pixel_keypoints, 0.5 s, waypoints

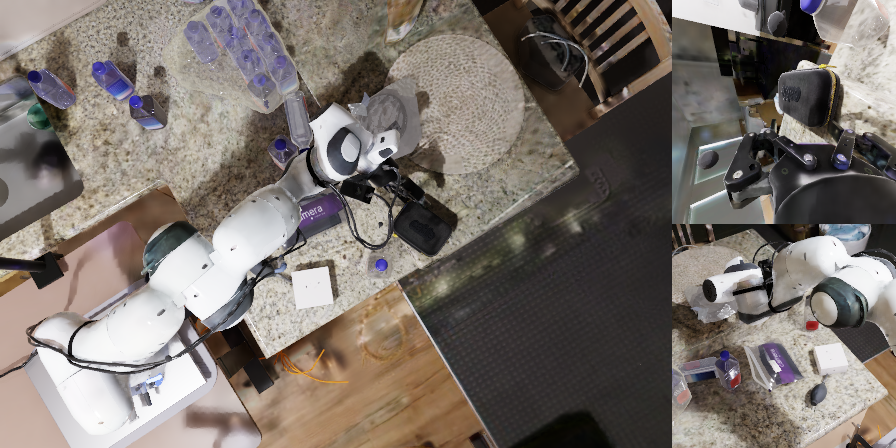R 203 -48 1403, 70 58 42, -39 -18 90, 88. Camera 1570, 0 -11 -99

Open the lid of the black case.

R555432478600482480576470481
